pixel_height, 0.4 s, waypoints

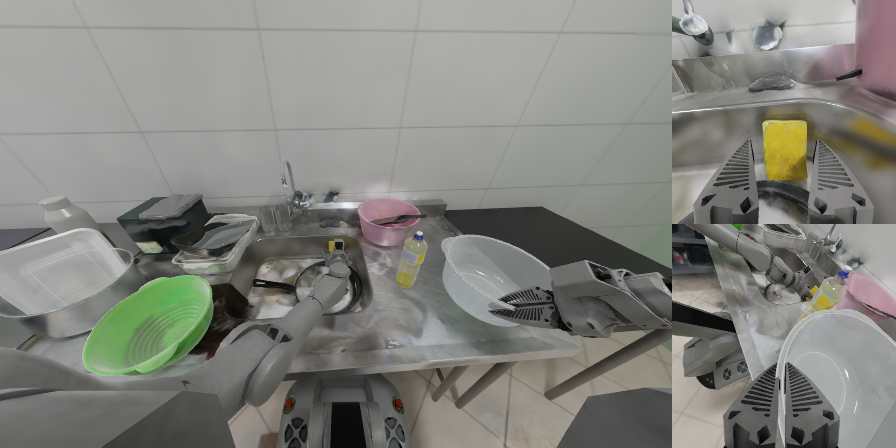R 389 429 268, -42 80 42, 38 -26 89, 8. L -5 630 717, -4 42 91, 100 8 0, 110. Base. Camera 718, 0 55 84, 100 1 0

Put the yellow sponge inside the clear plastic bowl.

R497310289500500500492 L336250084500500500502 B500500500
